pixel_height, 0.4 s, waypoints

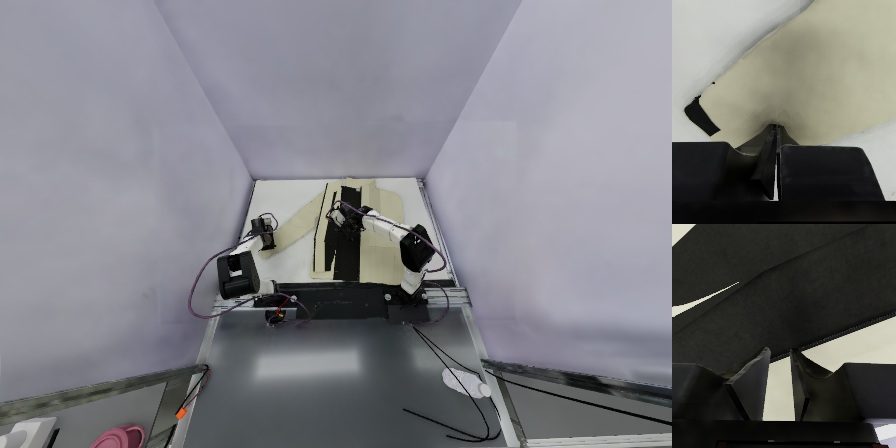R 63 866 442, -27 94 19, 51 -3 86, 21. L -359 934 417, -12 89 43, 98 3 22, 0. Camera 959, -1 86 51, 100 1 0

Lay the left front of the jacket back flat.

R325233067496469503501 L273249017494501496500
